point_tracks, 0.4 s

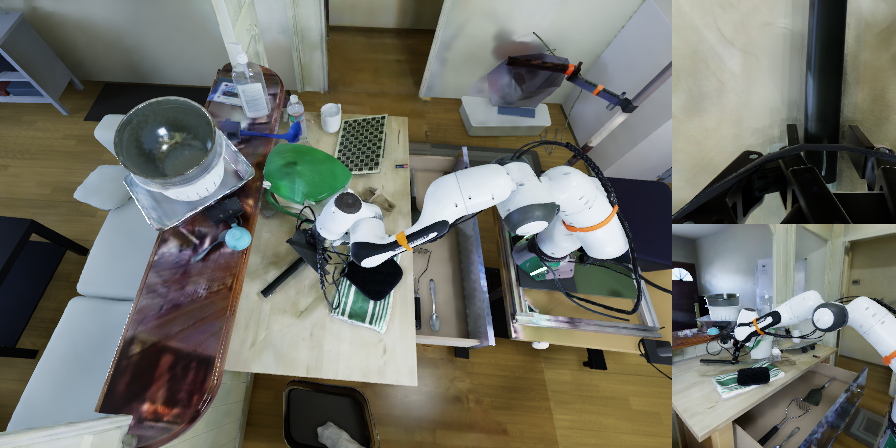R -101 110 1057, -39 48 79, -70 -71 9, 40. Camera 1014, 0 -45 -89
0: (318.3, 241.1, 0.962)
1: (312.4, 262.9, 1.054)
2: (300.2, 250.1, 1.060)

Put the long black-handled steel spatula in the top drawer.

0: (318.2, 241.0, 0.962)
1: (312.3, 262.8, 1.054)
2: (300.0, 250.1, 1.060)
